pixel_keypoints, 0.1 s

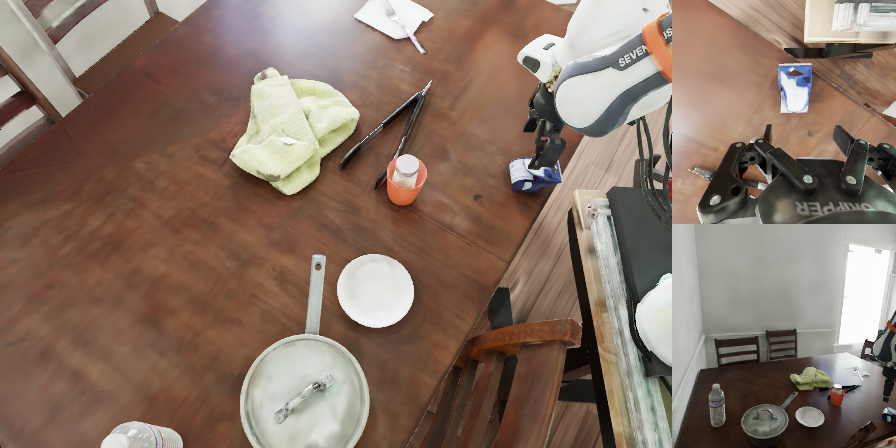R 366 -140 869, 2 46 89, -8 88 -46, 85. Camera 825, 0 -46 -89

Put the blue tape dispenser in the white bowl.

R730325507699358505706423509
